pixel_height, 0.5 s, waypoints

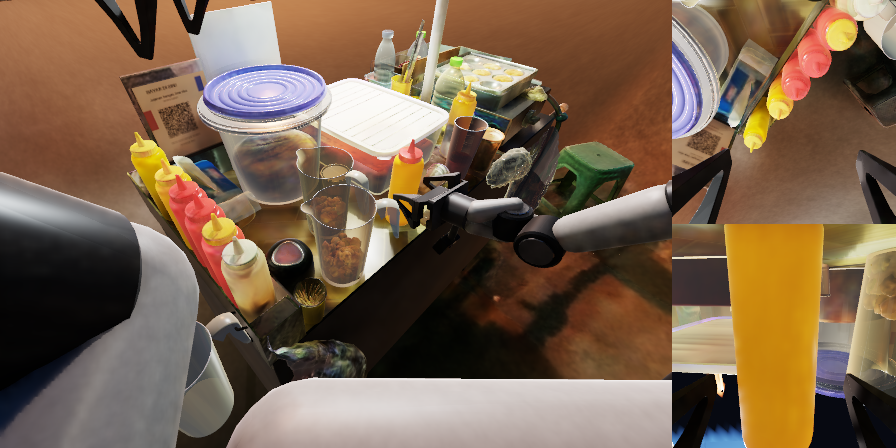R 158 396 487, -59 20 78, -80 0 -61, 88. L -182 88 379, -17 98 4, -20 0 -98, 88. Base. Camera 498, 0 71 70, 100 0 0

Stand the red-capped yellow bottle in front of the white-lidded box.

R430190123500501500501 L169033410500500500502
